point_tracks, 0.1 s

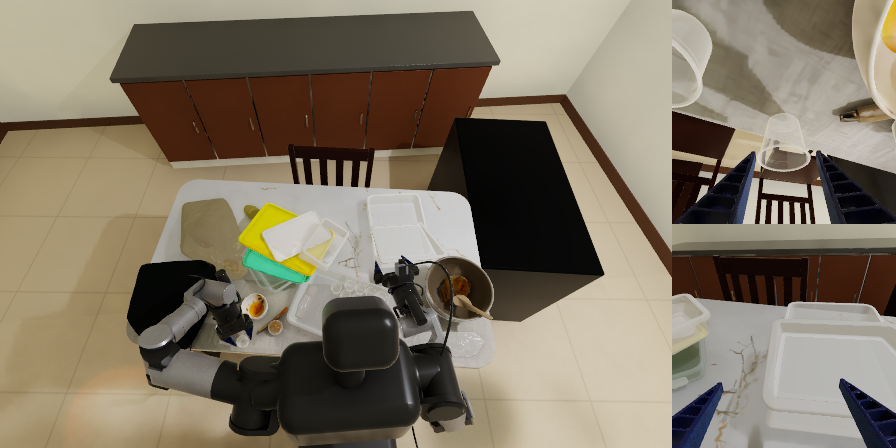R 206 138 1270, -23 -68 70, 97 -18 14, 103. L -351 439 1242, 15 76 63, 91 -35 22, 55. Camera 1330, 0 -52 -85
0: (400.9, 285.0, 1.186)
1: (374.2, 263.1, 1.261)
2: (404.7, 256.7, 1.278)
10: (231.7, 322.3, 1.166)
11: (252.3, 336.4, 1.250)
12: (233.0, 344.9, 1.234)

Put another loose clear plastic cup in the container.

10: (231.9, 323.3, 1.170)
11: (251.7, 337.6, 1.253)
12: (233.8, 345.5, 1.238)
